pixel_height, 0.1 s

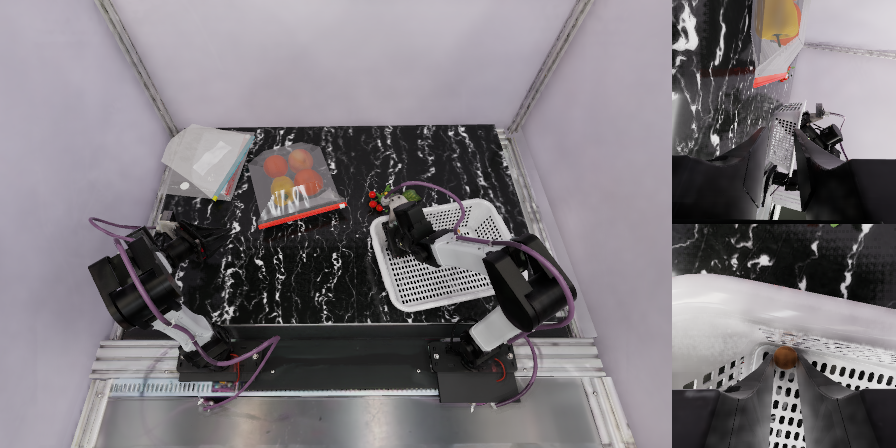R 152 923 478, -27 77 58, 91 0 41, 20. L -306 845 471, 62 24 75, 14 -97 19, 26. Camera 948, -1 86 51, 100 1 0

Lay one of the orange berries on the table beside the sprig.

R399238072499500500494 L223234103500500500500
